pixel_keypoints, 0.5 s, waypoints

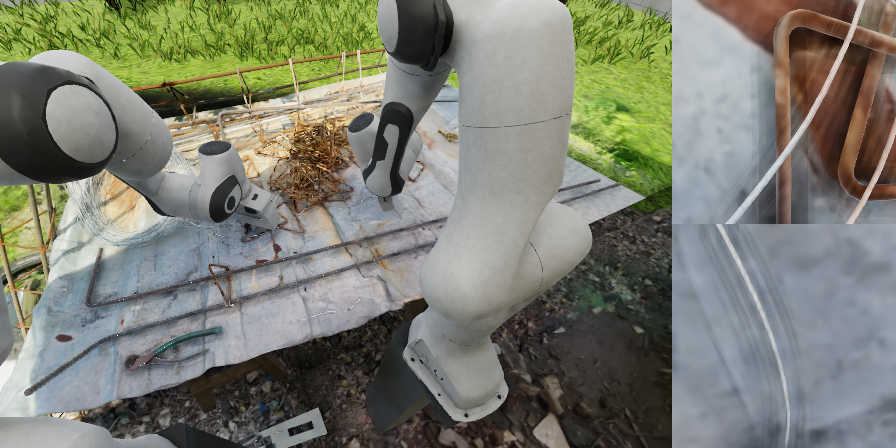R 153 -96 963, 34 52 79, -10 -81 58, 0. L -250 4 897, 4 60 80, 94 24 -23, 5. Camera 708, 1 -63 -77

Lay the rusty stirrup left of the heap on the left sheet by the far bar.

R541412484551456485549448485 L399449472415494476409492474
